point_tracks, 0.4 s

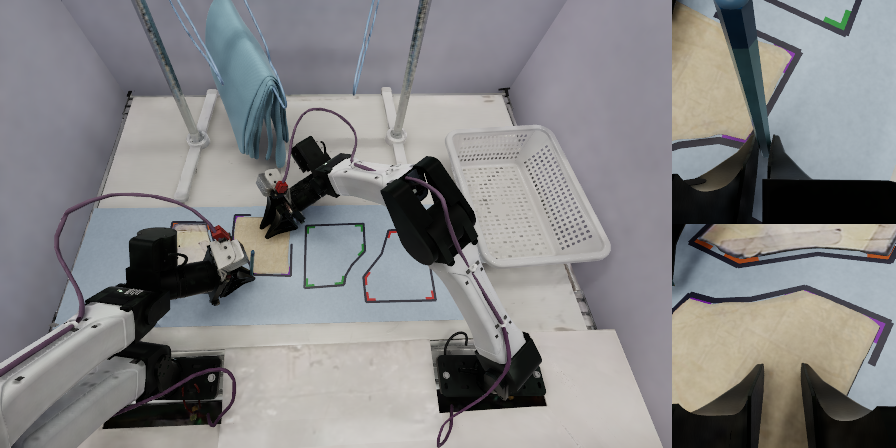R -161 11 737, -83 56 -1, -52 -77 37, 24. L -181 107 668, 76 -10 64, 45 79 -41, 7. Camera 692, 3 -44 -90
0: (309.4, 199.7, 0.738)
1: (270.4, 236.4, 0.729)
2: (262.0, 221.6, 0.745)
10: (188.2, 288.6, 0.591)
11: (251.3, 281.0, 0.662)
12: (247.0, 269.9, 0.673)

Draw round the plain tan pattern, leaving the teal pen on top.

0: (309.1, 198.7, 0.735)
1: (269.9, 235.6, 0.726)
2: (261.4, 220.7, 0.742)
10: (186.6, 284.6, 0.581)
11: (250.3, 275.3, 0.653)
12: (247.0, 266.9, 0.661)
